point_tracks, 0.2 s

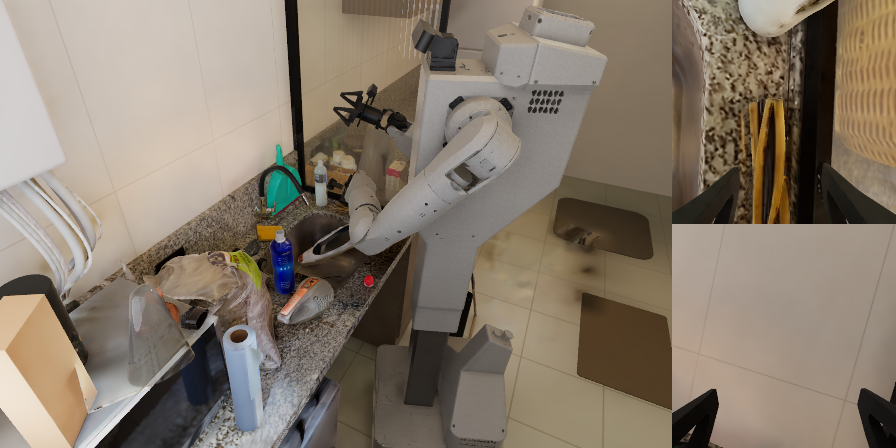R 15 -423 1459, -93 -37 -5, 25 -72 65, 89. L 49 -104 1821, -17 28 95, 36 -88 32, 51. Camera 1244, 0 -83 -56
0: (372.0, 115.6, 1.466)
1: (336.4, 110.8, 1.424)
2: (343.9, 94.4, 1.495)
10: (353.0, 190.2, 1.707)
11: (350.1, 193.0, 1.832)
12: (344.3, 207.0, 1.810)

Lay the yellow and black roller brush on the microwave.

0: (372.0, 115.6, 1.466)
1: (336.4, 110.9, 1.423)
2: (343.9, 94.3, 1.495)
10: (353.5, 190.4, 1.709)
11: (350.5, 193.4, 1.834)
12: (344.9, 207.5, 1.810)
